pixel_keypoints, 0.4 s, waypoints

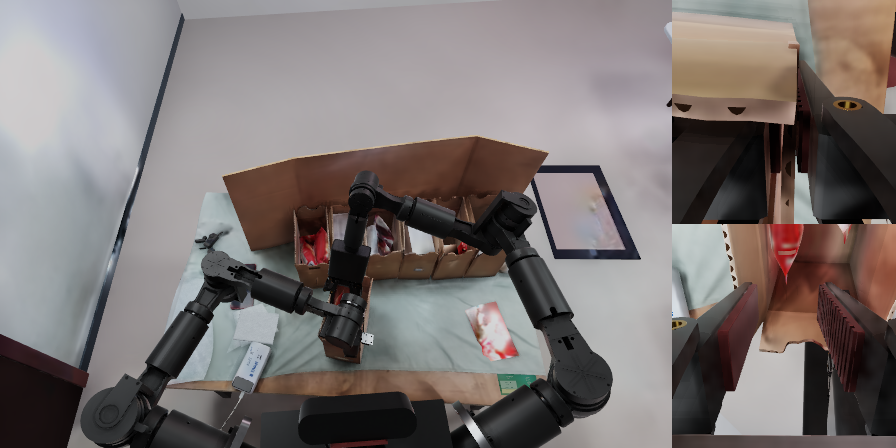R 10 229 1126, -13 78 61, 97 22 -8, 35. L 46 369 1174, 2 55 84, -13 83 -54, 5. Camera 1300, -3 -55 -84

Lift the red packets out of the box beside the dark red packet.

R509587514492629511513637510 L516669500515693502516684498
